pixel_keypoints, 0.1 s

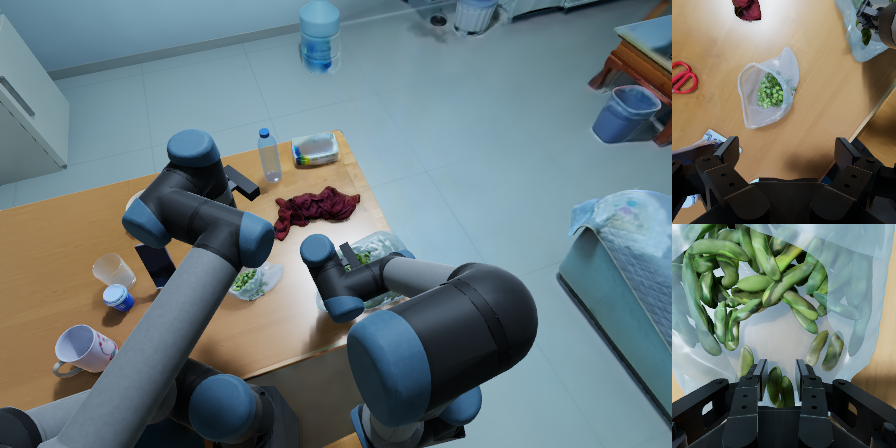R 10 186 1071, 19 45 87, 45 75 -49, 27. L -239 38 846, -2 56 83, 77 54 -35, 85. Camera 1027, 0 -55 -84

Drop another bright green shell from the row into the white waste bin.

R496577496500586499509610495 L382478500
